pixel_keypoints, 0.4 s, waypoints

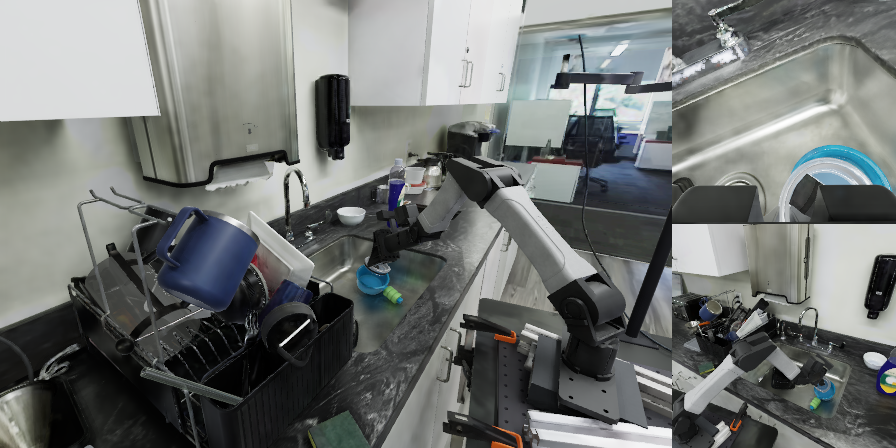R 114 131 1045, -66 30 69, 73 5 68, 7. Camera 620, -1 -94 -35

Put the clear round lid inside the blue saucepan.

R558562534528574535532573528
